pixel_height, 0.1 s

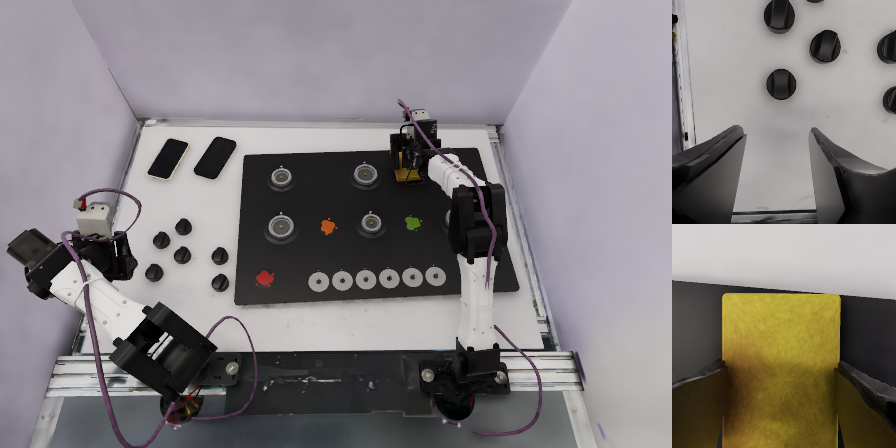R 233 943 761, -10 67 73, 99 0 13, 70. L -447 820 371, 3 71 71, 100 -2 -2, 46. Camera 992, 2 87 50, 100 -2 0

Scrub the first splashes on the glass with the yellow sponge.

R406162040495500500460 L122261172500500500501
